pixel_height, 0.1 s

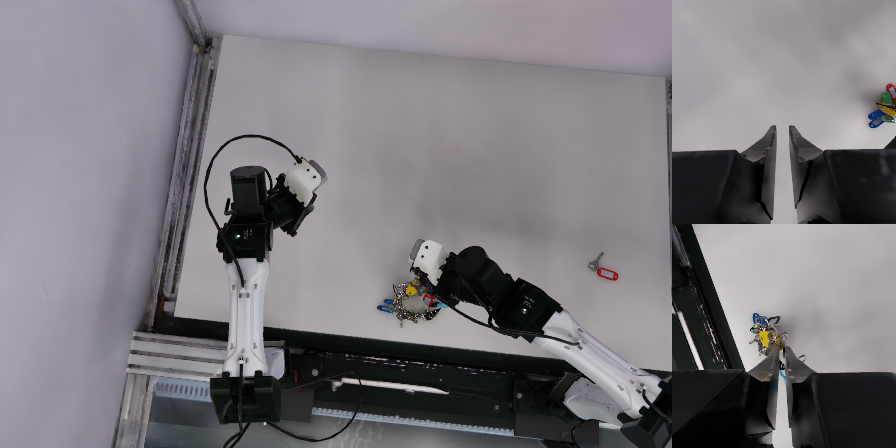R 170 1167 170, -68 67 31, 42 0 91, 1. L -59 1145 314, 61 62 50, 67 -6 -74, 9. Camera 1369, 0 97 23, 100 0 0

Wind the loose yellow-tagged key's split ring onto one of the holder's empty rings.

R421273215510500523499 L307204225500500500501
